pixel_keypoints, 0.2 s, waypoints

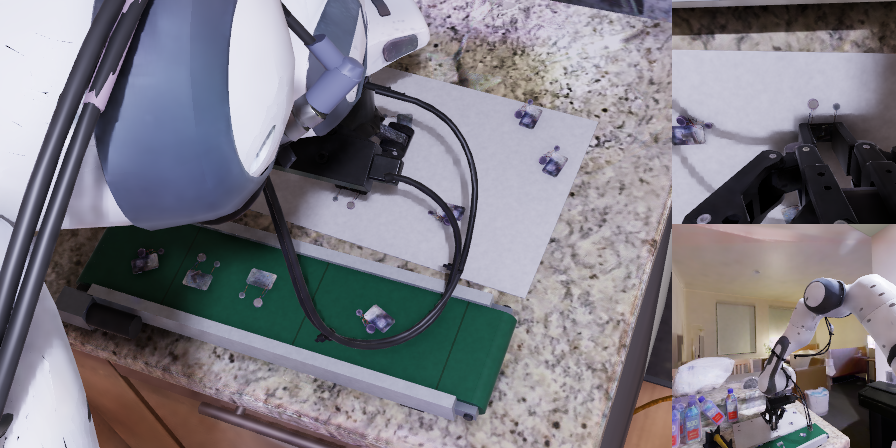R 15 -45 1034, 16 51 84, -91 -25 33, 21. Camera 863, -16 -52 -84

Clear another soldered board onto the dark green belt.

R489300485522424489503416482
